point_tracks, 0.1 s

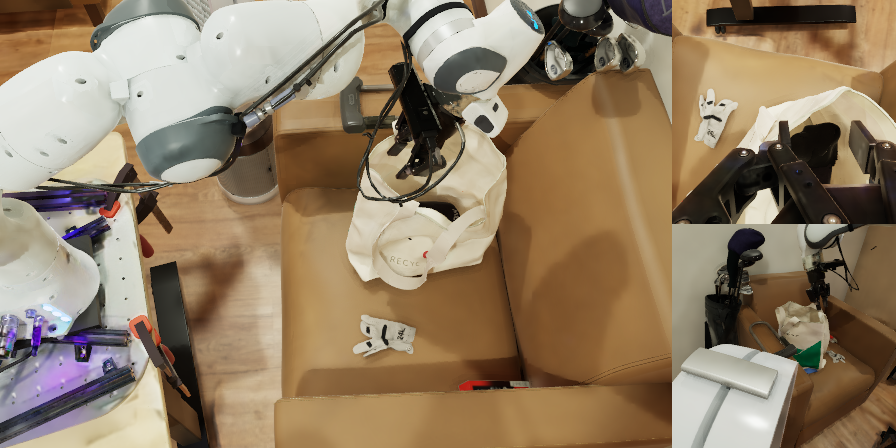R 111 -107 1127, -46 53 72, -25 -85 46, 47. Camera 1112, -1 -46 -89
0: (437.6, 119.5, 1.041)
1: (404.5, 178.9, 1.112)
2: (393.3, 148.2, 1.143)

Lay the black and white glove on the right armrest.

0: (433.7, 132.7, 1.006)
1: (400.3, 191.2, 1.082)
2: (390.9, 157.7, 1.113)
